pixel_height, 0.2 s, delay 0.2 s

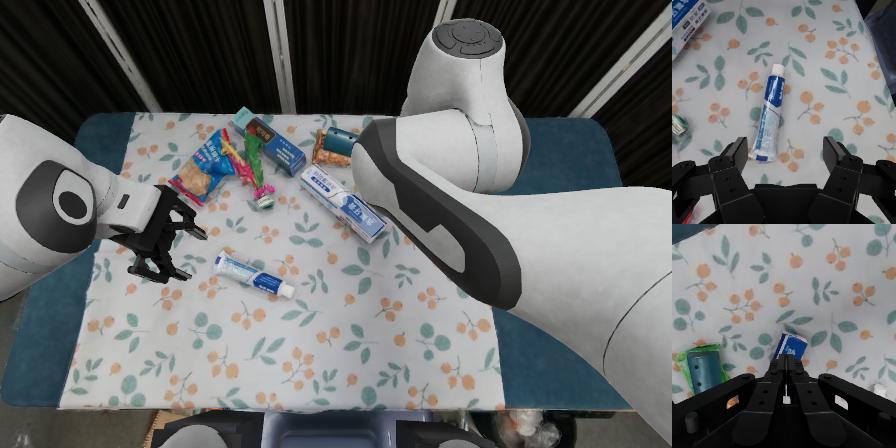R 129 614 309, -1 100 0, -39 -1 -92, 1. L -249 651 197, 40 90 -13, -23 -4 -97, 66. Camera 843, 1 93 36, 100 -1 0

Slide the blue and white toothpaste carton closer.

R388175209500508499499 L196254167497503489501
